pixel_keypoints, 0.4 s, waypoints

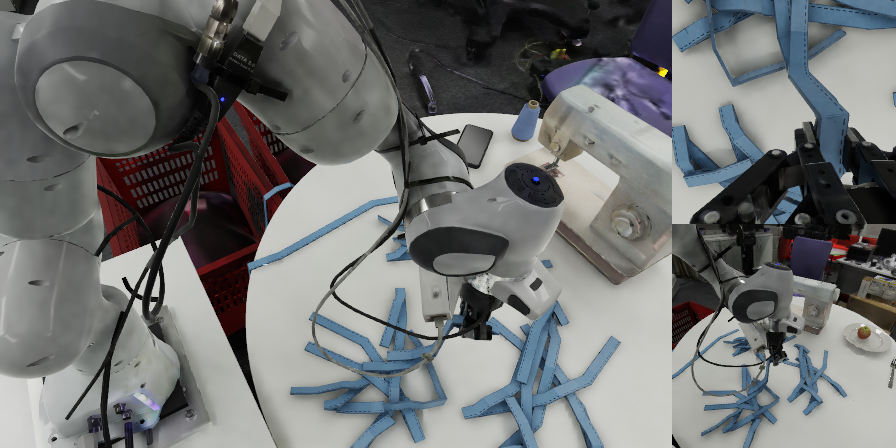R 217 170 782, -1 63 77, 5 -77 63, 20. Camera 843, 0 -64 -77

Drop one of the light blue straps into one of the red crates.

R629477389613563410612547395
